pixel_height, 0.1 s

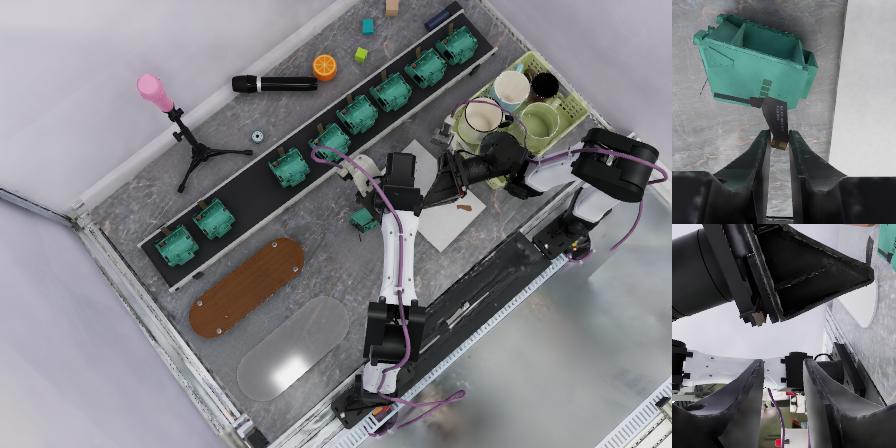R 190 1236 293, -97 2 -26, 2 100 2, 26. L 99 1293 275, -24 95 22, 72 2 70, 10. Camera 1402, 0 98 19, 100 0 0

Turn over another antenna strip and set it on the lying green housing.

R425200166500500500501 L381214102500498500495
